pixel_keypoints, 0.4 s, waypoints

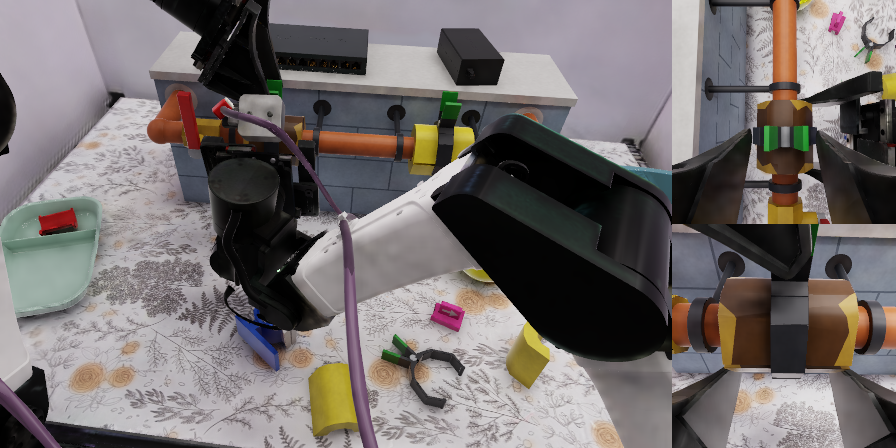R -79 -75 592, 7 -73 68, 100 5 -4, 74. L -75 -159 531, 80 47 37, -6 67 -74, 55. Camera 519, 4 -72 -69

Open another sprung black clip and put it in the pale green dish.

R423516500422413498458416502 L342200500431322497441276503
